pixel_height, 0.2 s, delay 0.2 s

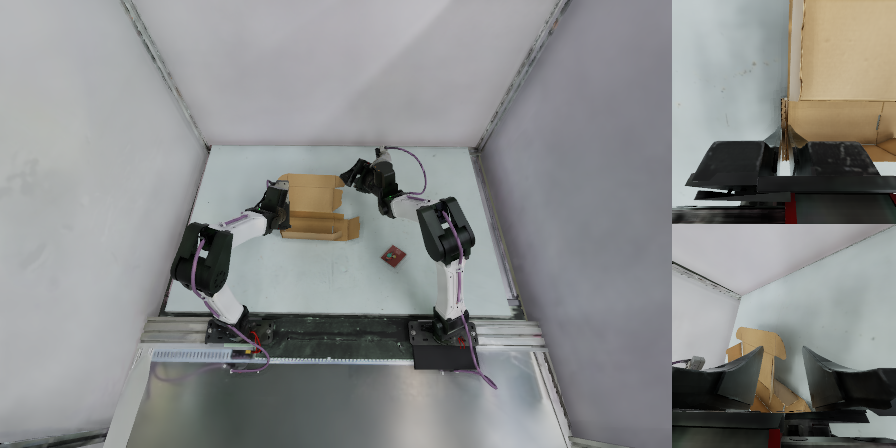R 41 865 691, -50 31 81, 73 66 20, 63. L -199 939 554, 2 78 62, 100 1 -4, 8. Camera 985, -1 87 50, 100 1 0

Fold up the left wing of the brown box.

R346178109494501500501 L283221046500500500493
